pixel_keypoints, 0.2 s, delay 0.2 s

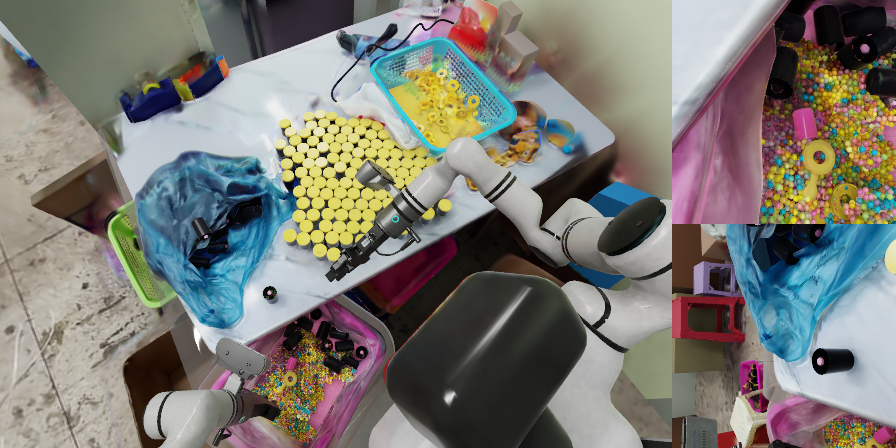R 2 98 739, -67 67 31, 48 8 87, 26. L -144 376 786, 21 38 90, 89 31 -34, 18. Camera 838, 0 -45 -89

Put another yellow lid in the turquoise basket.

R544514500496575504505573497 L419758517449769512425746519
